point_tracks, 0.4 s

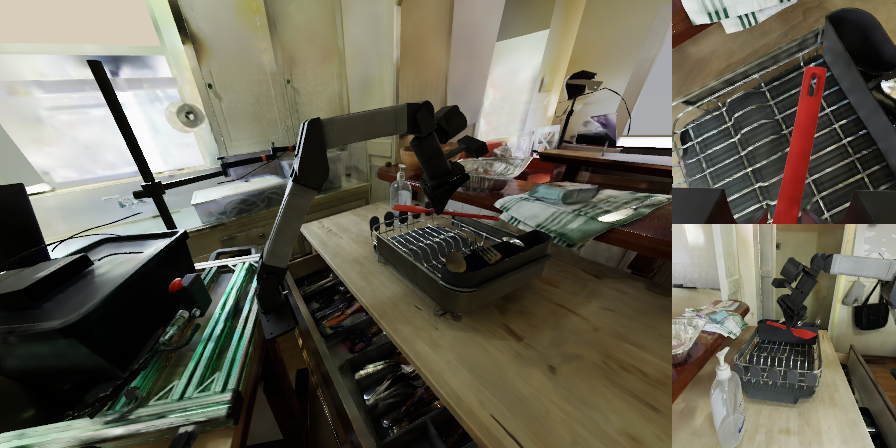R 273 -43 583, 58 71 39, -8 53 -85, 26. Camera 452, -11 -90 -43
0: (416.8, 172.9, 0.536)
1: (433.2, 204.4, 0.603)
2: (438.7, 212.3, 0.564)

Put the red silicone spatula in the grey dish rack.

0: (419.6, 185.8, 0.560)
1: (437.5, 216.2, 0.615)
2: (439.9, 219.8, 0.599)
